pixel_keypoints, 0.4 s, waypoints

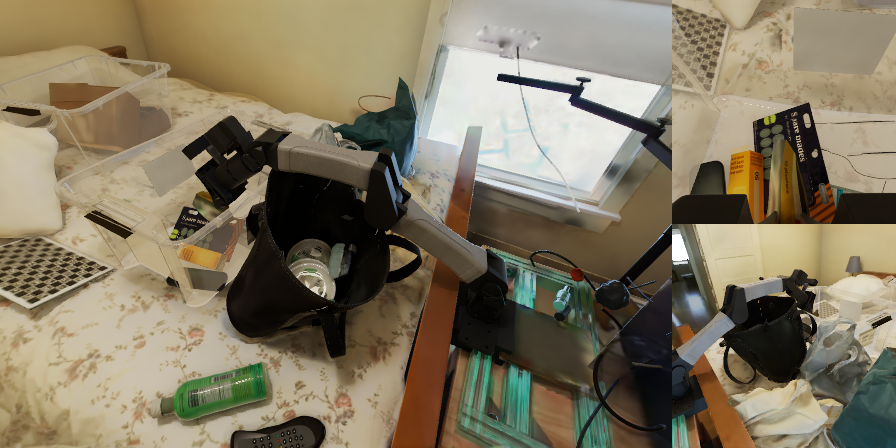R -286 -49 807, -72 26 64, 37 -63 68, 16. Camera 677, 6 -77 -63

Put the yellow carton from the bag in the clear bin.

R413444497383472504388464490
